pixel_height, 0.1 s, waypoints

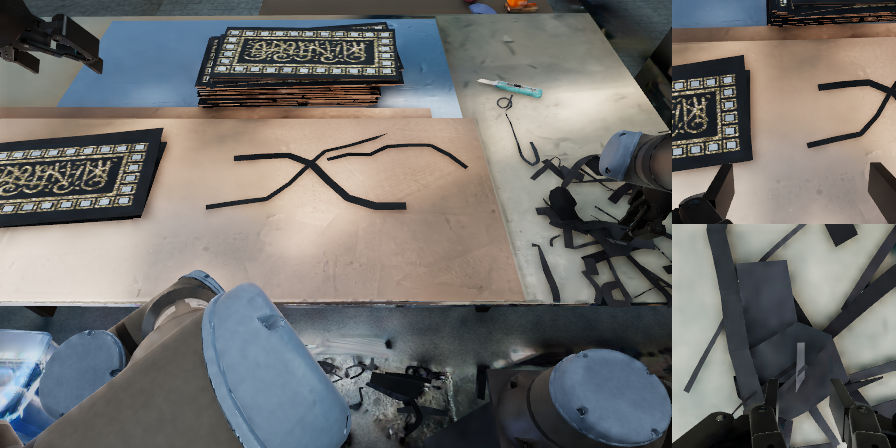R 626 701 464, 0 100 0, -30 0 -95, 36. L -388 324 500, 2 87 50, 100 0 -3, 88. Camera 762, -1 82 57, 100 1 0

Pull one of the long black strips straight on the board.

R629227069500501500501
